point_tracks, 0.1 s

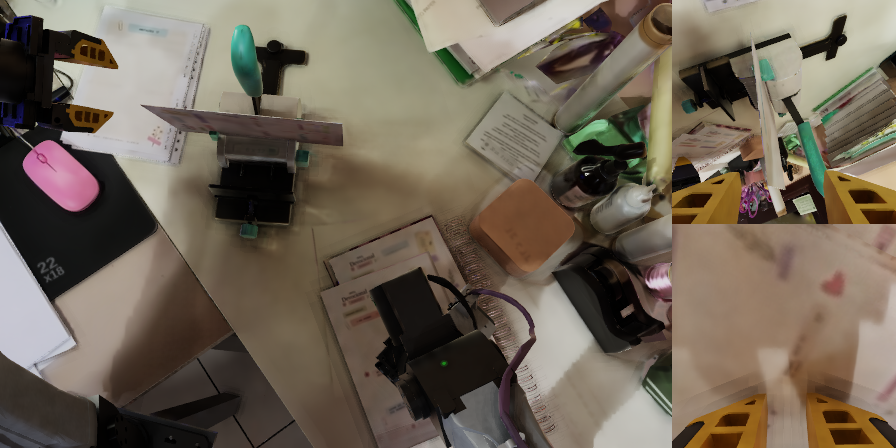R 93 174 714, -3 19 98, 71 69 -12, 16. L -244 -142 606, 65 -1 76, 14 -98 -13, 40. Camera 758, 0 -23 -97
0: (429.9, 370.8, 0.596)
1: (401.0, 354.6, 0.716)
2: (422.5, 376.0, 0.711)
10: (-26.7, 65.5, 0.515)
11: (105.0, 59.4, 0.602)
12: (99.9, 117.4, 0.610)

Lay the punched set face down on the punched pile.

0: (431.3, 391.5, 0.592)
1: (404.4, 377.6, 0.711)
2: (426.0, 399.1, 0.705)
10: (-2.1, 75.1, 0.520)
11: (129.0, 71.5, 0.604)
12: (124.8, 130.1, 0.605)
